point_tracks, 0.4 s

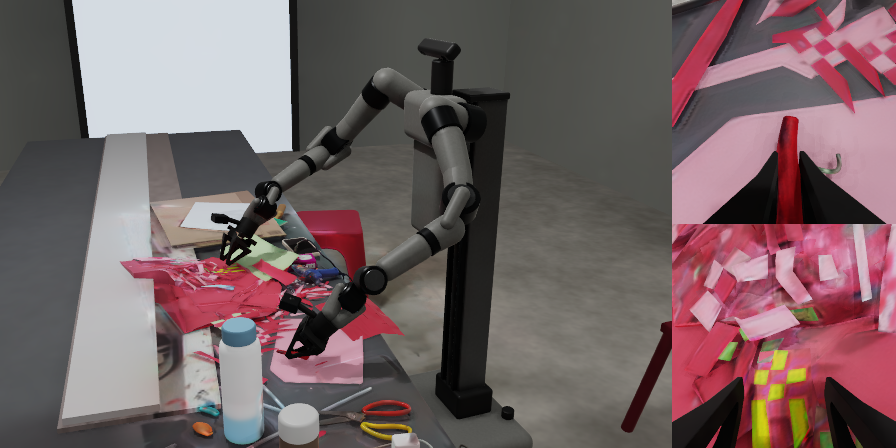R -322 103 2039, -53 84 -8, -47 -22 86, 51. L -102 292 1576, -69 63 36, 17 -35 92, 13. Camera 841, 0 -94 -34
0: (248.7, 224.7, 2.049)
1: (230.5, 262.3, 2.009)
2: (222.6, 256.0, 2.070)
10: (327.5, 322.1, 1.533)
11: (292.9, 348.8, 1.591)
12: (289.6, 356.3, 1.561)

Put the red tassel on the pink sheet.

0: (248.6, 225.2, 2.048)
1: (230.4, 262.8, 2.008)
2: (222.3, 256.4, 2.070)
10: (327.5, 322.0, 1.533)
11: (293.6, 347.1, 1.598)
12: (288.8, 358.1, 1.554)
